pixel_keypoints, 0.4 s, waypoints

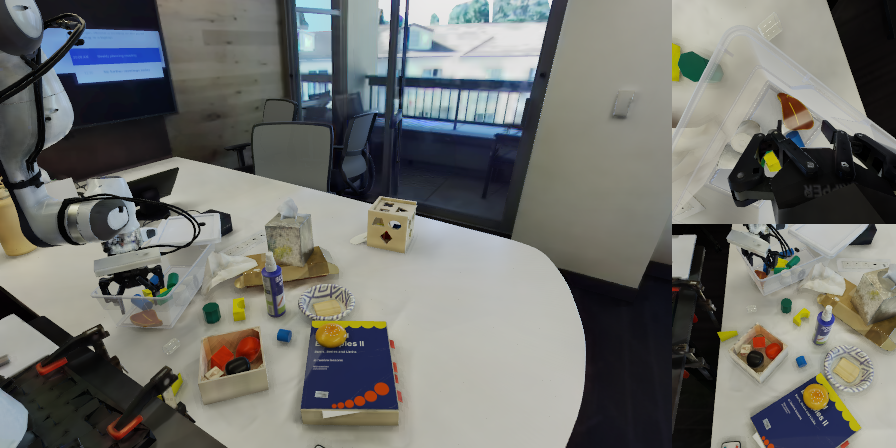R -512 217 927, 5 94 33, -87 20 -44, 71. Camera 638, -2 -90 -44

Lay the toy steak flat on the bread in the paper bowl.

R298575517329627519288643517
